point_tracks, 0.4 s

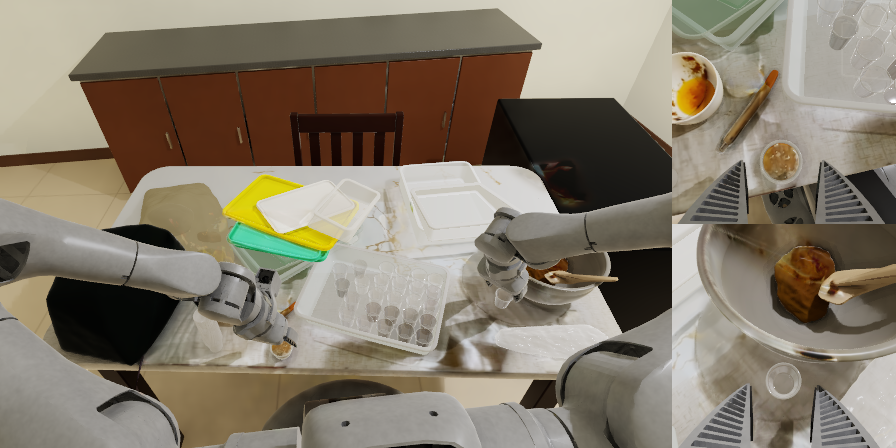R 414 162 1036, 33 43 84, 72 46 -52, 60. L -132 259 955, 11 46 88, 97 15 -20, 74. Camera 914, -3 -73 -68
0: (504.2, 273.4, 0.935)
1: (489.3, 280.9, 1.057)
2: (519.5, 298.7, 1.015)
10: (264.0, 324.9, 0.849)
11: (297.6, 342.2, 0.946)
12: (258.7, 333.8, 0.965)

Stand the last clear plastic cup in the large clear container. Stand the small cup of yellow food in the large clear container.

0: (504.2, 274.1, 0.939)
1: (489.2, 281.4, 1.061)
2: (519.6, 299.3, 1.018)
10: (265.6, 329.5, 0.868)
11: (298.6, 346.1, 0.964)
12: (260.0, 337.6, 0.983)
